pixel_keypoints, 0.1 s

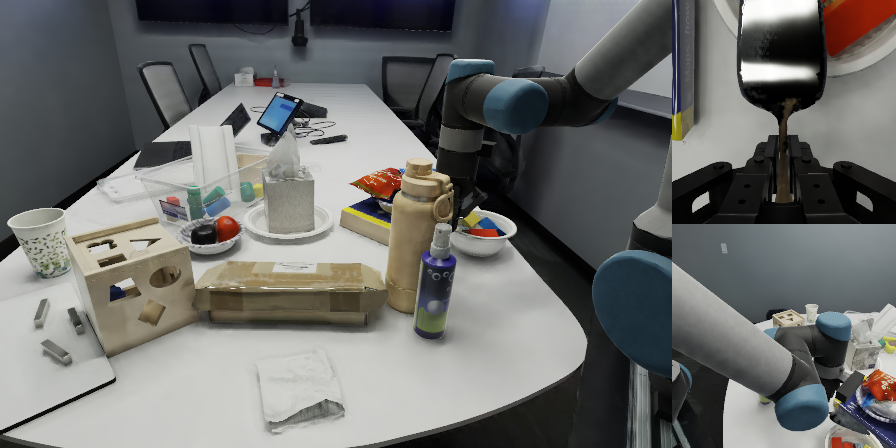R 225 -1 806, -2 90 43, 80 27 -53, 7. Camera 437, 2 -90 -43

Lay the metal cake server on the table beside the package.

R608372486595460483605464489
